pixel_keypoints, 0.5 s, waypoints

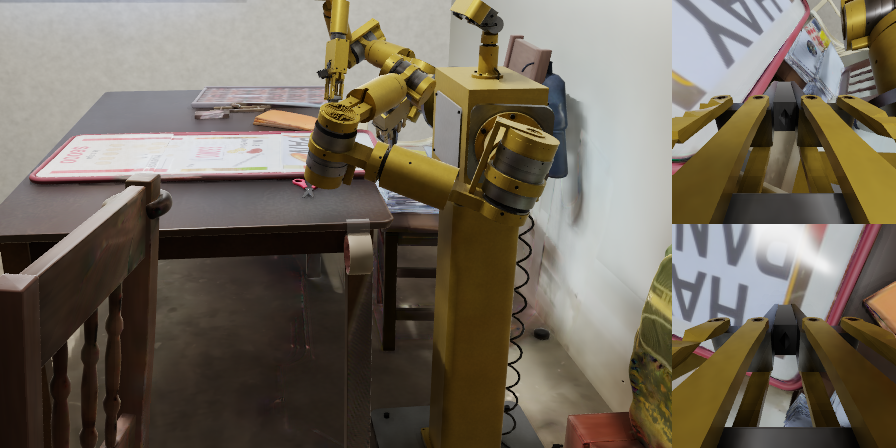R -13 -297 2229, -8 99 7, -35 -9 93, 0. L 138 -208 1958, 7 30 95, 70 -69 17, 0. Camera 542, 0 -94 -34

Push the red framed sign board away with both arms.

R531281513539338502537342502 L555347500557373500552381500
